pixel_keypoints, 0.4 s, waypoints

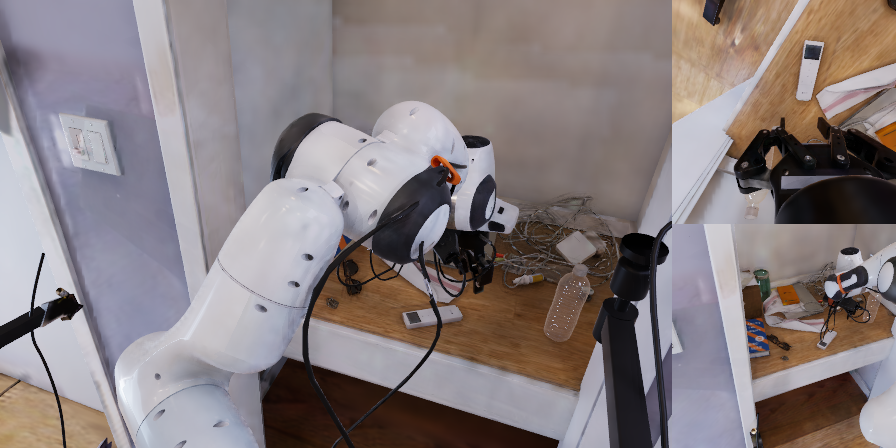R 292 121 1182, 15 79 60, -29 -54 79, 62. Camera 889, 0 -83 -56

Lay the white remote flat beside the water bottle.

R596555544603636537589597540
